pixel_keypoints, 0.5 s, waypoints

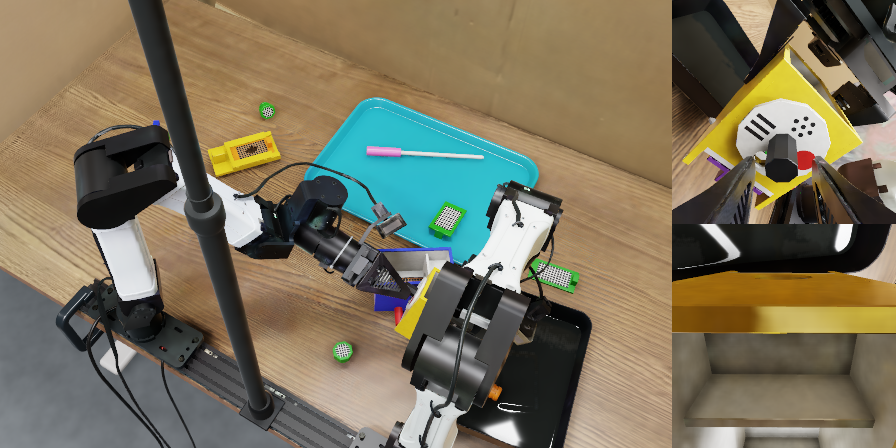R 181 144 1020, -32 62 72, -41 60 -69, 70. L 99 101 1023, 85 53 -4, -3 -3 -100, 34. Camera 1067, -1 -56 -83

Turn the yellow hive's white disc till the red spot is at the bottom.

R656575500622624486613657514 L504534501572597503569594499
